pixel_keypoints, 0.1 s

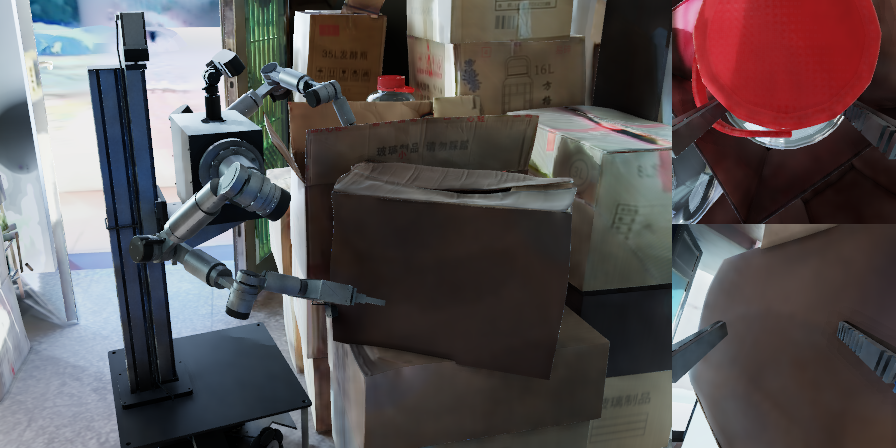R 77 182 1538, 86 22 46, -48 5 88, 92. L 123 -128 1981, 42 89 14, -38 32 -87, 92. Camera 1395, 0 -94 -34

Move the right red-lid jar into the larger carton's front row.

R489602500 L526388499536449499548435500
